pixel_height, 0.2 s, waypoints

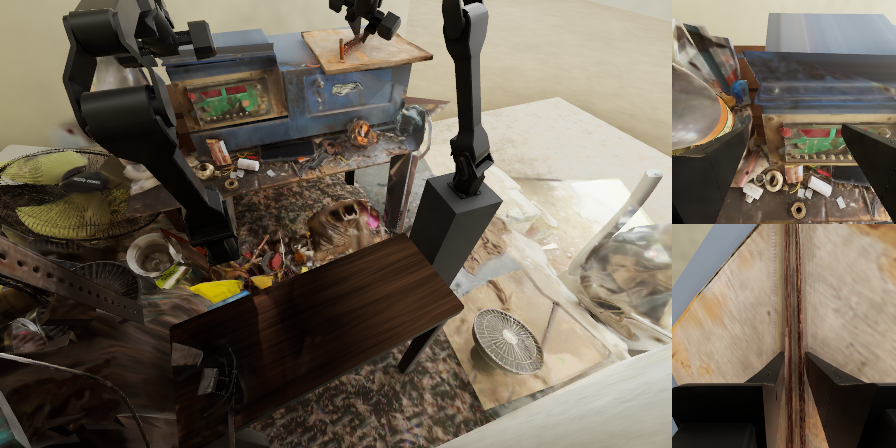R 67 256 912, -6 87 48, 85 30 -43, 15. L -363 235 691, -23 64 73, 95 -1 32, 86. Camera 592, -1 76 65, 100 1 0

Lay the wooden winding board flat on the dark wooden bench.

R363030354503500505485 L176060357500500500501
